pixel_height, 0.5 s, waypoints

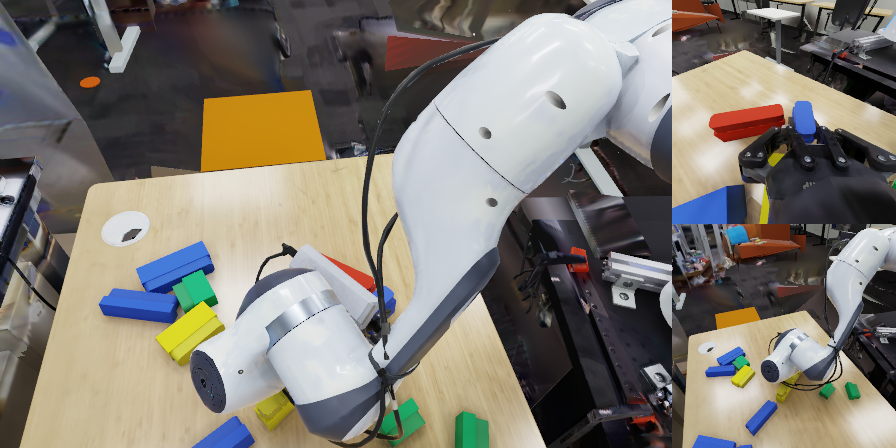R 70 663 381, 59 56 58, 71 -2 -70, 32. Camera 717, 1 76 65, 100 -1 0

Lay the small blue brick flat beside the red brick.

R374318035500503504469
